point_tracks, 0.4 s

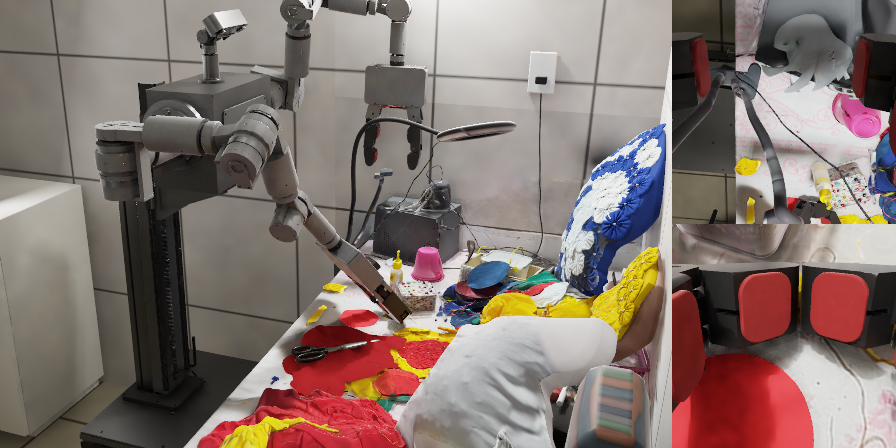R 159 233 1940, 56 64 53, 45 30 -84, 1. L 168 -186 2261, -2 95 32, 95 12 -29, 106. Camera 890, 0 -94 -34
0: (372.7, 286.6, 1.877)
1: (395.5, 312.7, 1.949)
2: (399.8, 316.0, 1.931)
10: (393.8, 122.5, 2.223)
11: (412.4, 164.1, 2.243)
12: (371.6, 160.0, 2.279)

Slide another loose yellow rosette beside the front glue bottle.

0: (371.1, 286.2, 1.882)
1: (394.5, 312.4, 1.953)
2: (398.3, 315.6, 1.936)
10: (393.7, 122.5, 2.223)
11: (412.4, 164.1, 2.243)
12: (371.6, 160.1, 2.279)
